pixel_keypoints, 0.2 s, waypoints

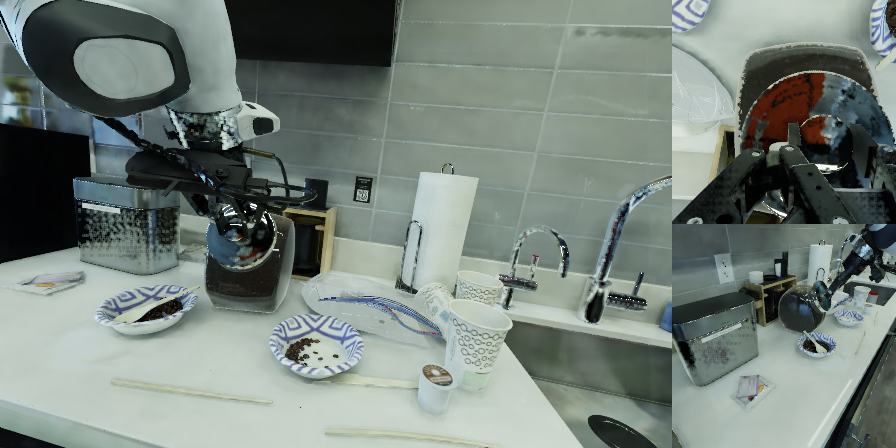R -178 9 472, -7 74 66, -99 -13 4, 42. Camera 301, 11 -98 -18

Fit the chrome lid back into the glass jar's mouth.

R386422497406511500394509497
